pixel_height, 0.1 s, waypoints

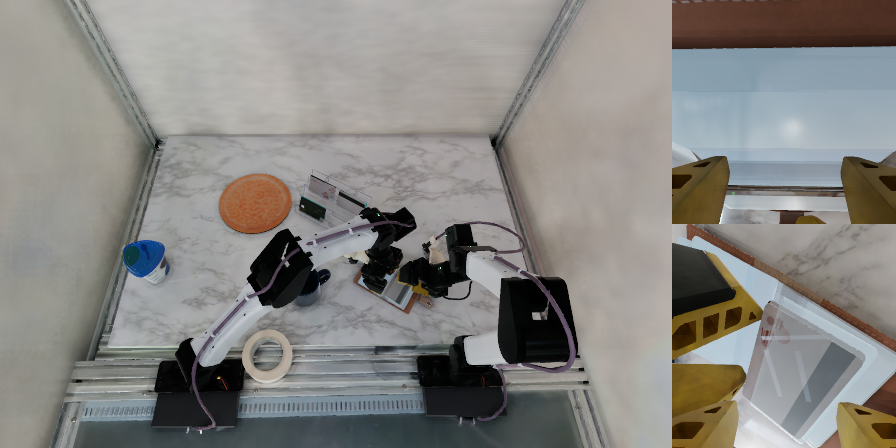R 210 933 379, -59 80 10, 79 60 -15, 49. L 158 955 400, 25 95 -17, 54 1 84, 56. Camera 970, 2 86 51, 100 -2 0

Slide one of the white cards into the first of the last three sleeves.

R407280054504499506501 L387279019502499499499
